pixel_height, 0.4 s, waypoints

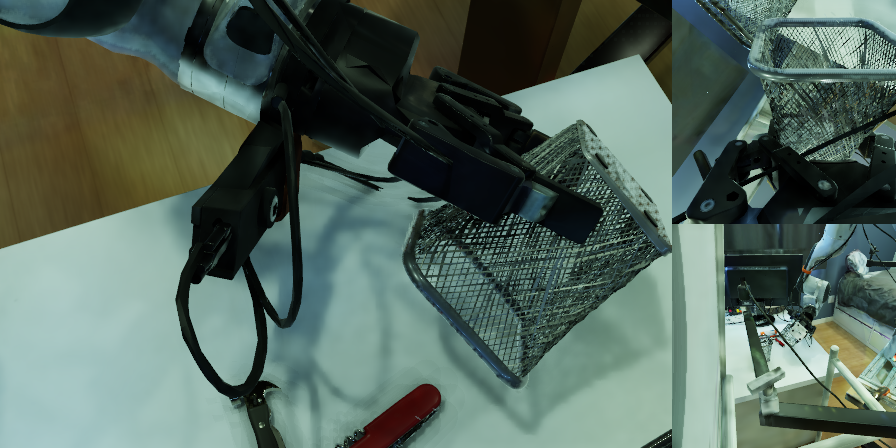R 130 415 237, 89 21 -40, 18 64 74, 76. Camera 557, 0 88 47, 100 0 0

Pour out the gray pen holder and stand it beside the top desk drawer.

R585158156442486526475
